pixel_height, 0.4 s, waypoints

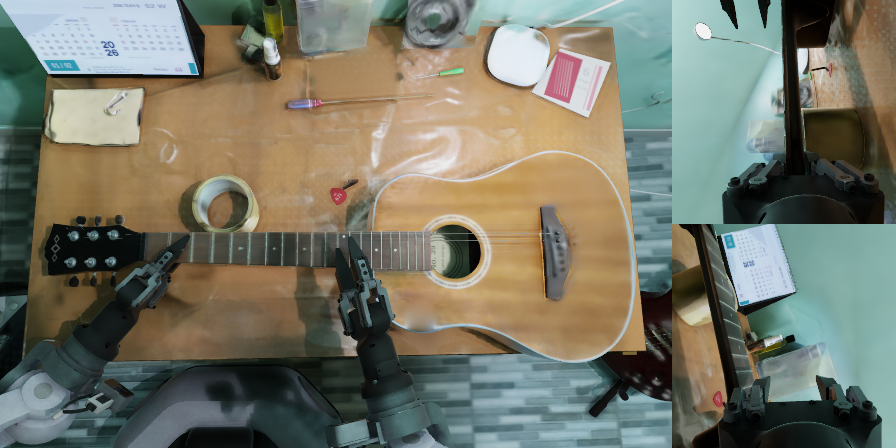R 40 715 93, -28 9 96, 27 -95 16, 52. L -189 779 112, 63 1 77, -1 100 -1, 20. Camera 869, 4 98 18, 100 -4 0

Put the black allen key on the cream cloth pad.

R346213150461520508489 L186243090500500500480
